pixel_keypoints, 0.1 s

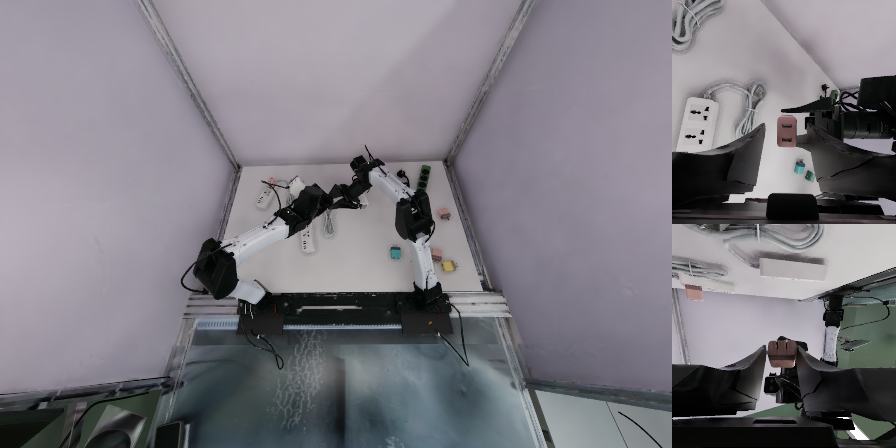R -19 -84 951, -70 54 46, 32 82 -47, 41. L -49 -89 930, 16 -49 86, 72 -54 -44, 59. Camera 958, -4 -50 -86

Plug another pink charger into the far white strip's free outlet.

R517442500493463497497476503 L481487501496456498480476504
